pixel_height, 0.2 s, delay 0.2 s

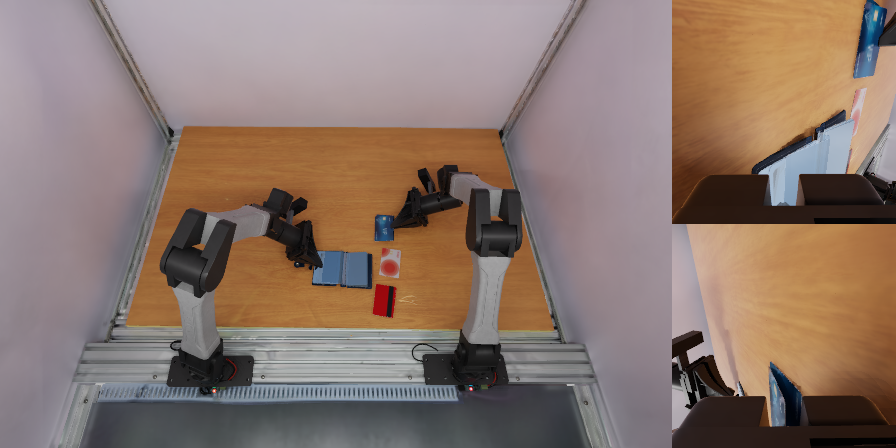R 178 930 535, -86 50 2, 50 86 -5, 1. L -40 929 411, 74 67 -8, 67 -75 -3, 0. Camera 947, 1 86 50, 100 -1 0

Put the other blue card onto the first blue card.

R395226016501500499511 L314267000501499511500
